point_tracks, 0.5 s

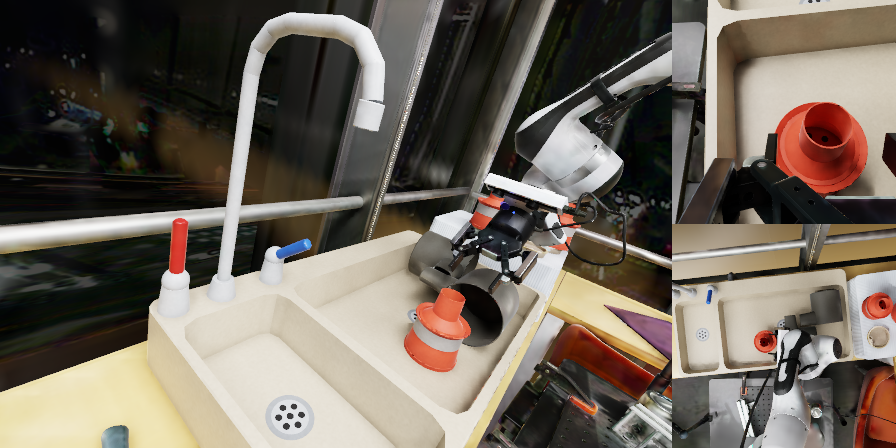R 249 101 610, -69 68 -25, -64 -40 66, 77. Camera 428, 23 -91 -34
0: (505.9, 234.0, 0.640)
1: (494.9, 292.7, 0.578)
2: (447.4, 266.0, 0.642)

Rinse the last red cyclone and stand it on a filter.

0: (492.1, 251.1, 0.640)
1: (478.9, 311.3, 0.578)
2: (433.3, 282.3, 0.641)
